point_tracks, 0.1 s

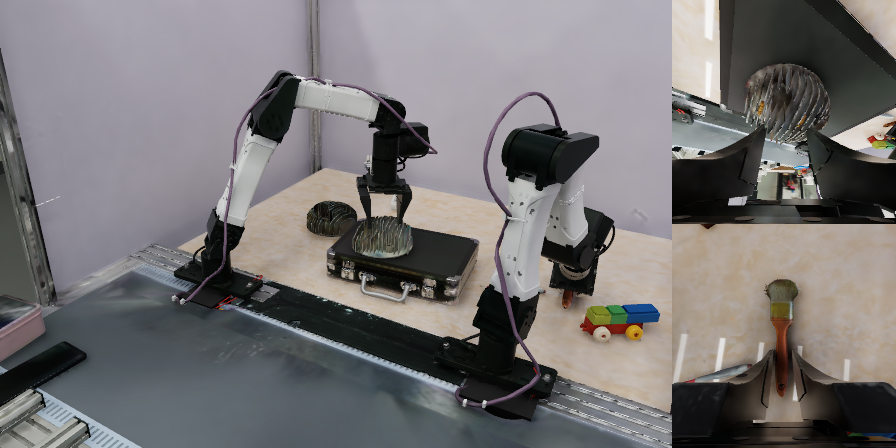R 502 136 1247, 34 21 92, 91 18 -38, 32. L 107 -6 1303, -1 91 42, 100 -2 6, 61. Camera 670, 0 -91 -42
0: (571.9, 280.8, 1.137)
1: (557.3, 285.0, 1.256)
2: (583.2, 290.3, 1.237)
10: (386.5, 170.6, 1.252)
11: (401.8, 220.9, 1.306)
12: (366.1, 221.5, 1.301)

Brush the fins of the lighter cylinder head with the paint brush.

0: (571.6, 281.2, 1.137)
1: (558.0, 286.1, 1.255)
2: (581.5, 291.1, 1.237)
10: (386.6, 170.6, 1.252)
11: (394.1, 221.0, 1.304)
12: (374.1, 221.4, 1.302)
